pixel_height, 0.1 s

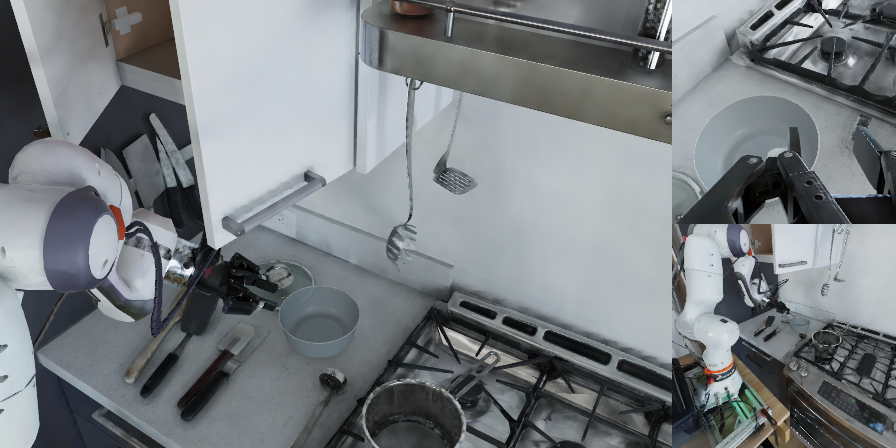R -126 852 908, 86 50 7, 2 10 -99, 44. Camera 1048, 0 60 80, 100 0 0

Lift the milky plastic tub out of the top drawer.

R280307159508511499501
